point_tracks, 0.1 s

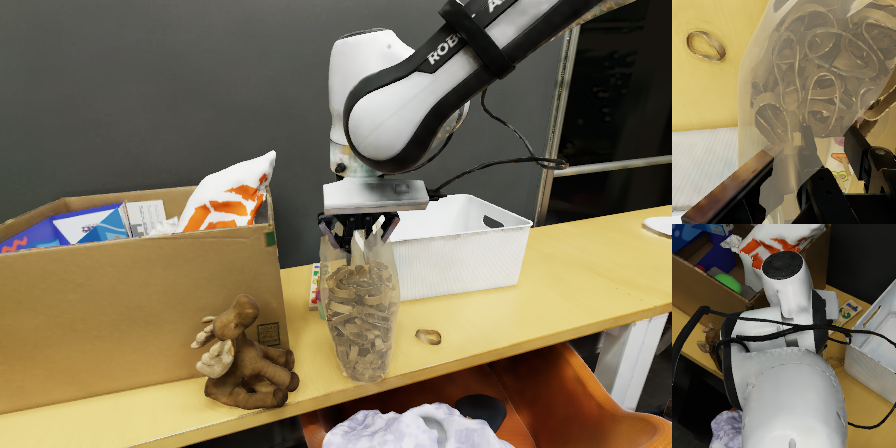R 38 58 584, 1 85 53, -100 6 -7, 28. Camera 427, -4 -94 -34
0: (359.0, 196.3, 0.521)
1: (370.6, 255.8, 0.586)
2: (343.8, 257.5, 0.583)

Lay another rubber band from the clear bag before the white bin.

0: (359.7, 199.3, 0.521)
1: (371.7, 258.6, 0.585)
2: (345.0, 260.5, 0.582)
